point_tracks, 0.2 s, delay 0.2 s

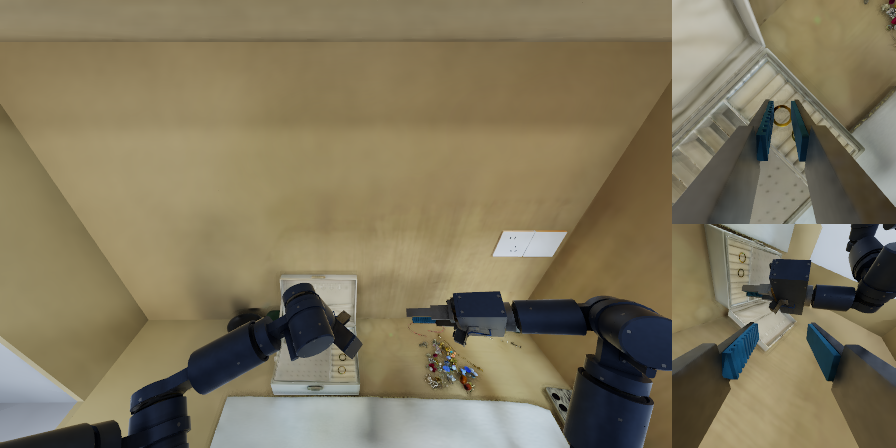R 176 203 505, -87 18 46, -48 -54 -69, 46. L 21 330 655, 30 62 72, 71 36 -61, 16. Base. Camera 716, 0 -85 -52
0: (478.6, 316.3, 0.450)
1: (419.1, 319.8, 0.527)
2: (412.1, 312.0, 0.482)
10: (330.1, 326.3, 0.569)
11: (348.0, 343.2, 0.644)
12: (338.8, 334.8, 0.666)
base: (0.000, 0.000, 0.000)

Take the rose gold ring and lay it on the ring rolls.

0: (478.5, 316.3, 0.450)
1: (419.0, 319.7, 0.527)
2: (412.0, 312.0, 0.482)
10: (330.0, 329.7, 0.576)
11: (347.1, 345.5, 0.653)
12: (339.2, 338.2, 0.672)
